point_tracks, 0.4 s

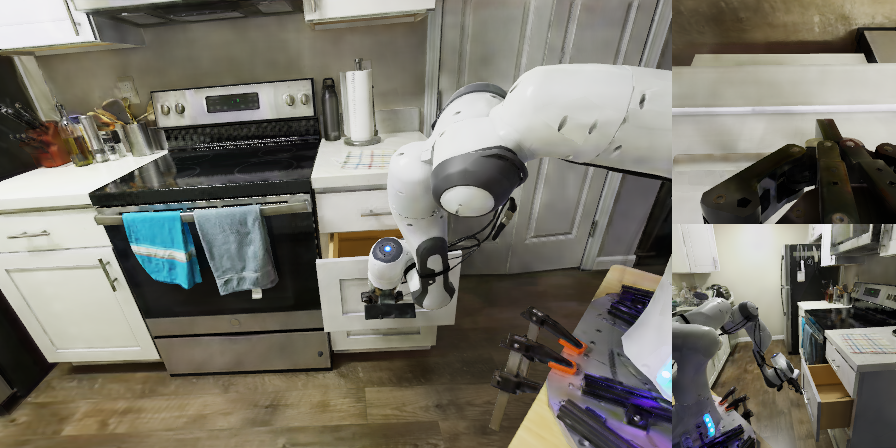R 143 260 1033, 6 59 80, -100 4 4, 0. Camera 326, -7 -89 -44
0: (382.9, 289.7, 0.937)
1: (384.0, 305.7, 1.033)
2: (377.7, 305.9, 1.034)

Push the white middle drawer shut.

0: (379.3, 273.9, 1.025)
1: (380.8, 288.1, 1.125)
2: (374.9, 288.5, 1.126)
